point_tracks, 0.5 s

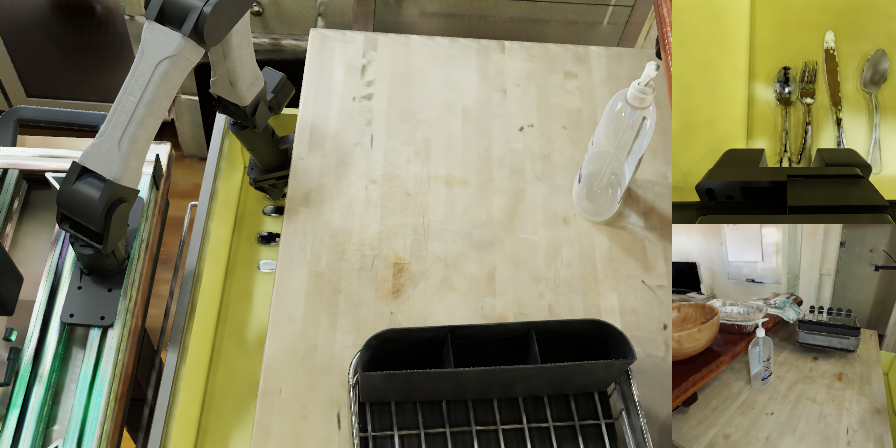R -108 -58 1476, 41 53 74, -8 83 -55, 16. Camera 1001, 0 -54 -84
0: (241.3, 150.5, 1.387)
1: (276.1, 183.0, 1.485)
2: (273.6, 199.3, 1.466)

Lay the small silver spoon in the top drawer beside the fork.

0: (241.8, 148.6, 1.390)
1: (277.0, 177.3, 1.494)
2: (273.4, 201.5, 1.465)
